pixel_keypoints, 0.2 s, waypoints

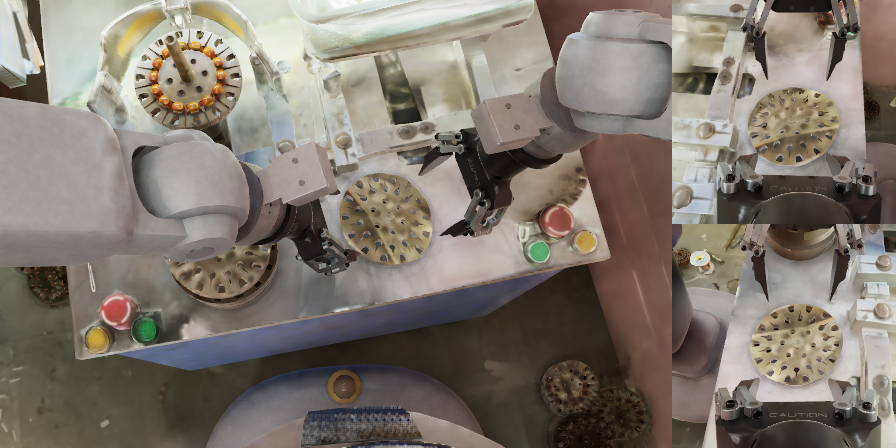R 115 -25 825, -40 33 85, -29 -93 23, 77. L 11 -1 817, 44 7 90, 30 93 -22, 77. Camera 836, 0 -24 -97

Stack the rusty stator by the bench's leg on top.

R657407500609523501585415500 L458485500520553501497445499
